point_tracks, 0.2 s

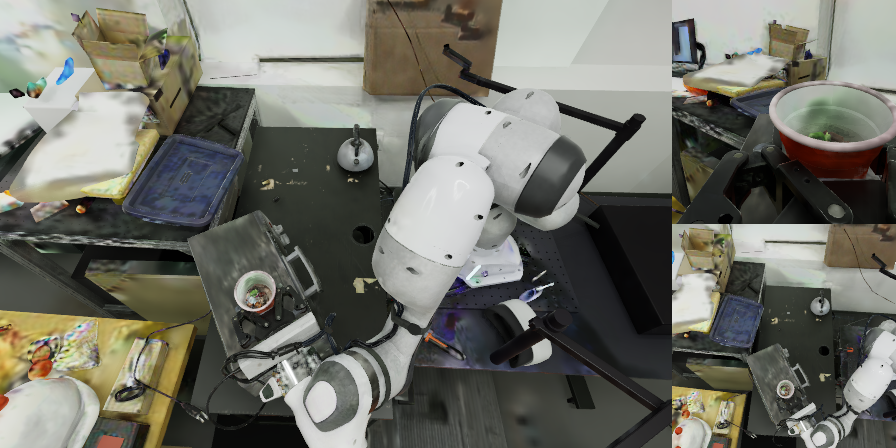R -168 133 702, -55 -67 51, 84 -45 30, 66. Camera 950, 0 -56 -83
0: (281.3, 337.3, 0.641)
1: (234.7, 299.5, 0.689)
2: (273.0, 278.1, 0.715)

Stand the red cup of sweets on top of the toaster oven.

0: (280.3, 343.7, 0.654)
1: (233.9, 308.1, 0.703)
2: (270.9, 285.9, 0.730)
